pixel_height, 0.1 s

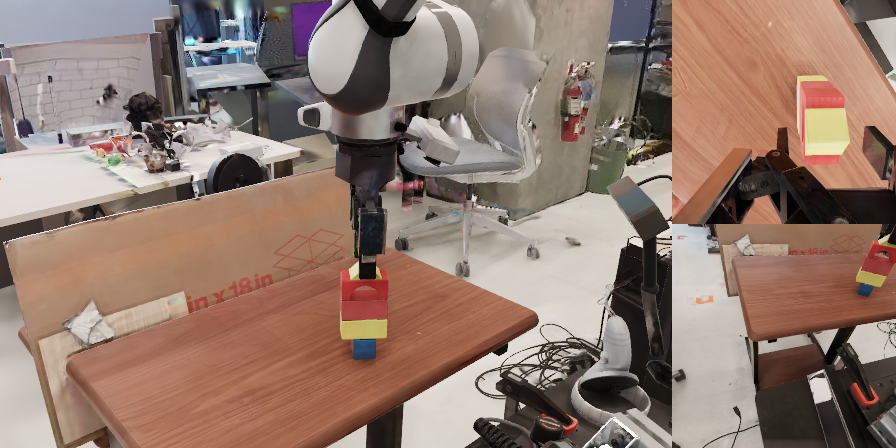R 37 347 743, 0 100 0, 6 0 -100, 59. Camera 484, 0 37 93, 100 0 0

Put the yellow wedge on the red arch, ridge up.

R365241167500500500501
